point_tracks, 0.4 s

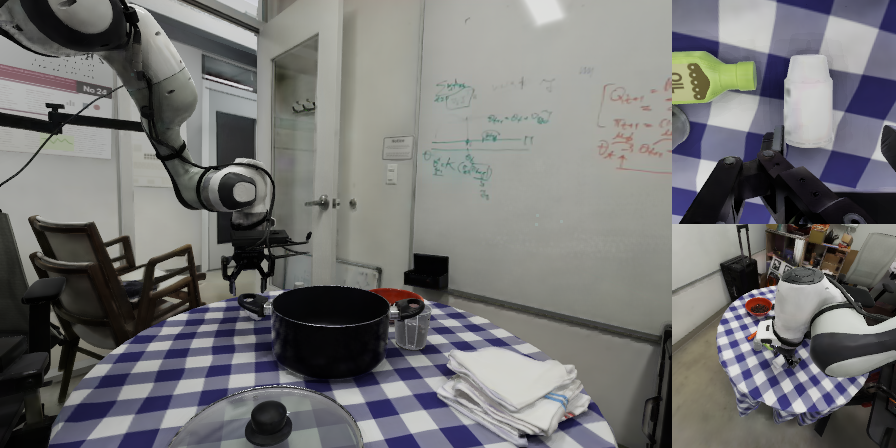R -232 181 865, -4 99 10, -89 1 -45, 66. Camera 338, 3 -99 -10
0: (249.1, 247.4, 0.854)
1: (264.6, 290.6, 0.885)
2: (231.5, 293.8, 0.846)

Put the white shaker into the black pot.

0: (252.2, 248.0, 0.863)
1: (267.8, 290.4, 0.895)
2: (235.6, 294.2, 0.855)
